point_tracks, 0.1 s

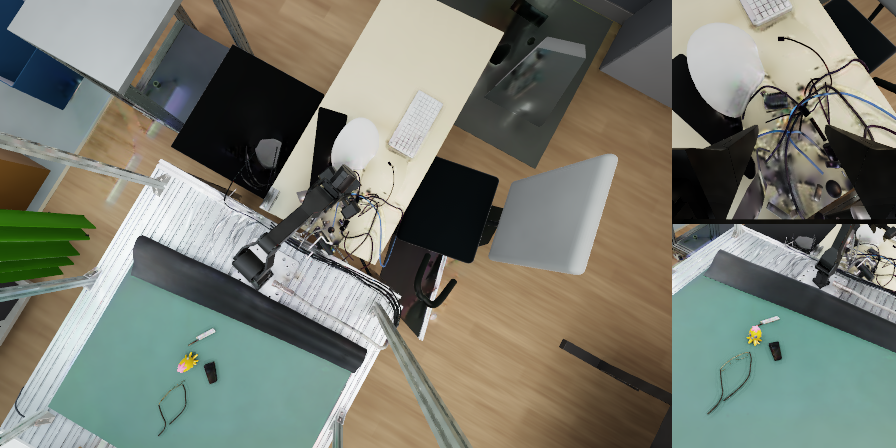R 37 -121 861, 36 -21 91, 53 84 -1, 78. Camera 969, 0 -4 -100
0: (334.2, 194.6, 0.752)
1: (338.8, 180.6, 0.862)
2: (352.9, 202.7, 0.860)

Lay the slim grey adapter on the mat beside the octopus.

0: (338.4, 185.8, 0.798)
1: (341.7, 173.2, 0.908)
2: (355.7, 193.7, 0.907)
